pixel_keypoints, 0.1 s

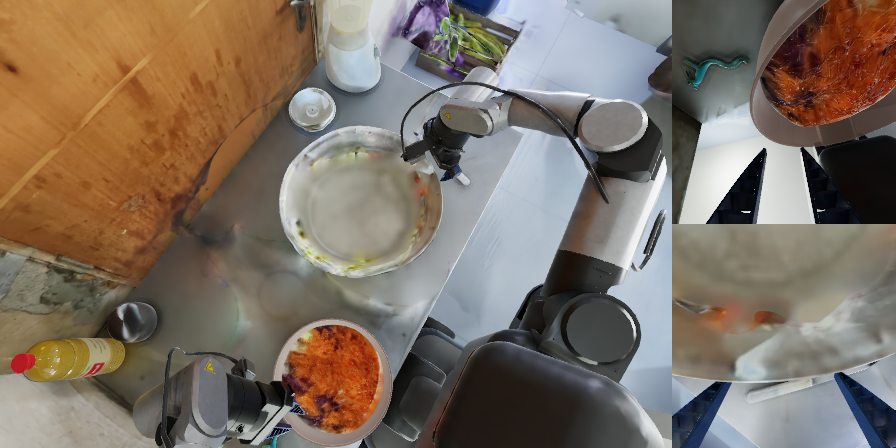R 273 -170 966, 1 30 95, -39 -88 28, 100. L -83 390 695, 47 51 72, 67 -73 9, 34. Camera 965, 0 -31 -95

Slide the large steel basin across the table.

R603378486604441487579385488 L403779520452777514435803517
